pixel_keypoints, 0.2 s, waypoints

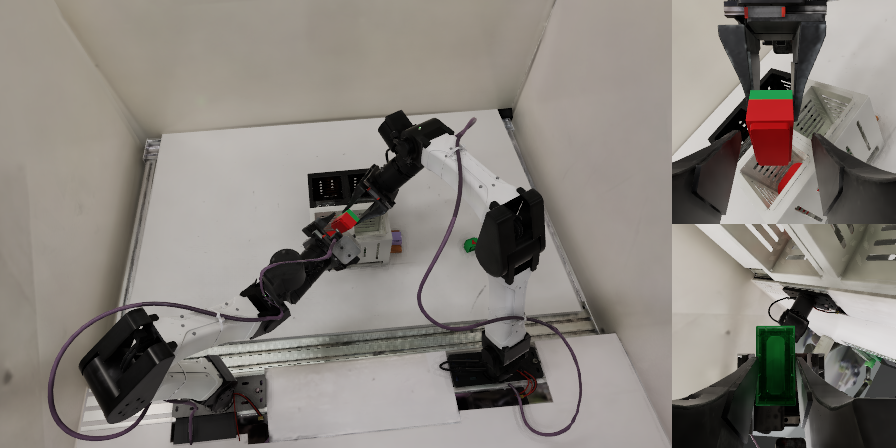R 36 -23 898, -65 56 51, 70 71 11, 31. L 12 8 876, 63 -67 40, 69 71 10, 62. Camera 966, -2 -53 -85

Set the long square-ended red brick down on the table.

R556434500511475501523495499 L469565500513516498498495502
